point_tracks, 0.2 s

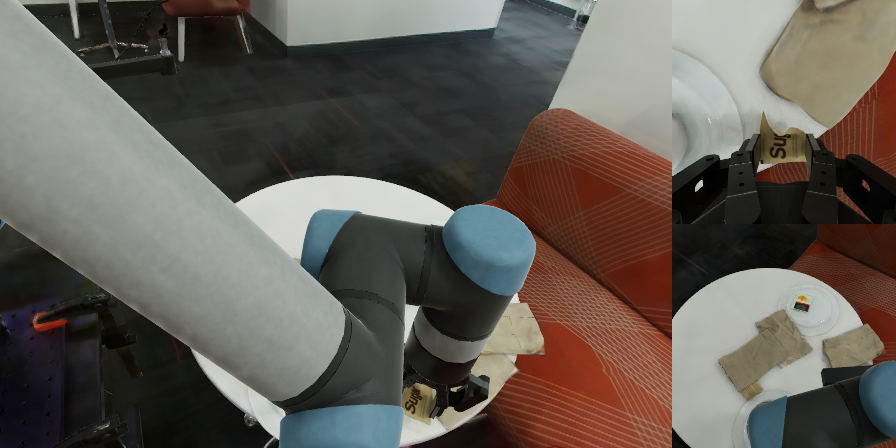R 107 227 544, -8 74 67, 93 29 -21, 39. Camera 577, 8 -74 -67
0: (441.0, 348.2, 0.464)
1: (396.2, 389.7, 0.550)
2: (440.3, 406.7, 0.537)

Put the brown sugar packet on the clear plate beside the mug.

0: (452.7, 335.8, 0.476)
1: (411.2, 381.2, 0.559)
2: (446.2, 391.6, 0.552)
